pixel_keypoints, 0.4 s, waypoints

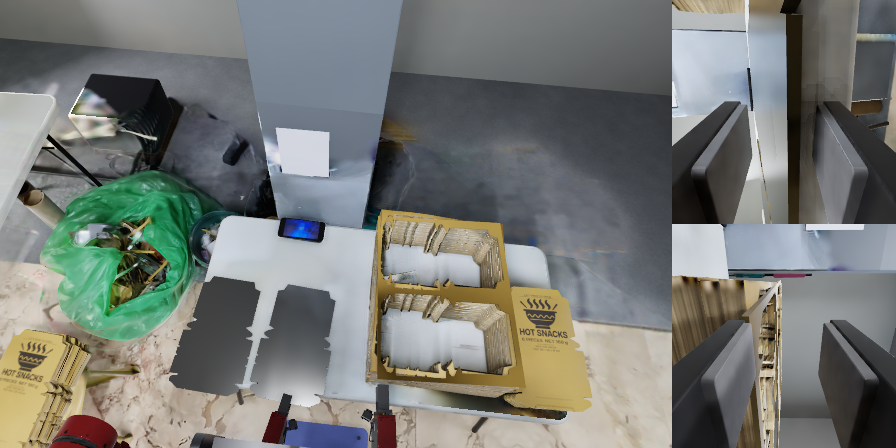R 120 436 1096, 3 -87 49, 3 -49 -87, 30. L -151 543 1287, 25 -70 67, -8 67 73, 28. Camera 1398, 2 -49 -87

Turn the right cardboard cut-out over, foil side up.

R547826500545751503547747497 L436834492449776495449767489
